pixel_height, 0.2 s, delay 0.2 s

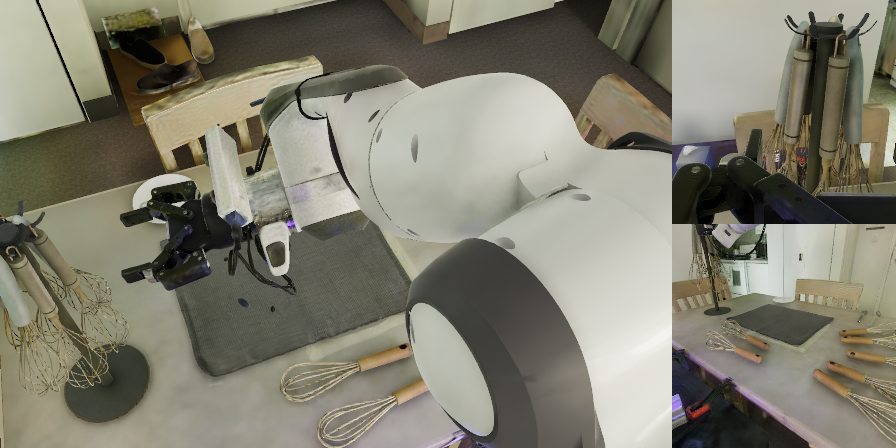R -270 600 452, -96 15 -25, -25 0 97, 88. Camera 958, 0 77 63, 100 0 0

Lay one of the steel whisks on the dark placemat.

R104251360499511508500
